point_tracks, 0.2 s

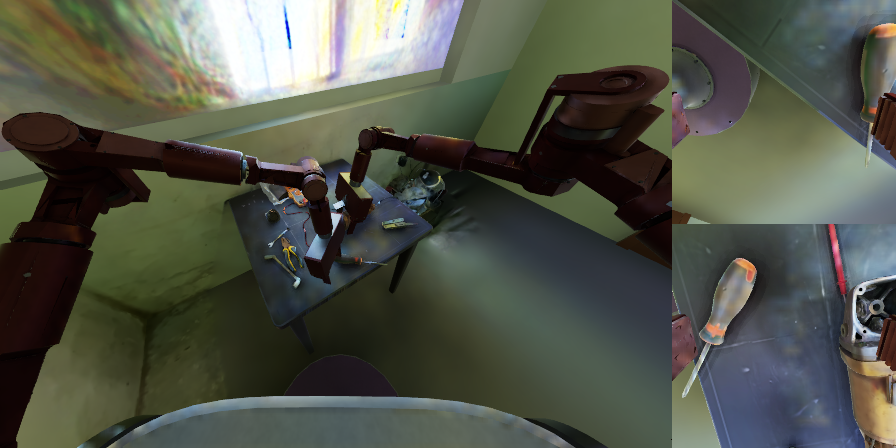R 32 -8 696, -18 74 65, -38 -66 65, 92. L -11 133 587, 11 69 72, 33 -71 63, 92. Base. Camera 663, -2 -67 -74
0: (352.1, 194.6, 0.618)
1: (351.0, 232.3, 0.659)
2: (338.7, 212.4, 0.732)
10: (327.2, 242.8, 0.501)
11: (338.4, 252.1, 0.622)
12: (326.1, 282.6, 0.552)
base: (0.000, 0.000, 0.000)

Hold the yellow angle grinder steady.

0: (352.1, 194.6, 0.618)
1: (351.0, 232.3, 0.659)
2: (338.7, 212.5, 0.732)
base: (0.007, -0.008, 0.012)
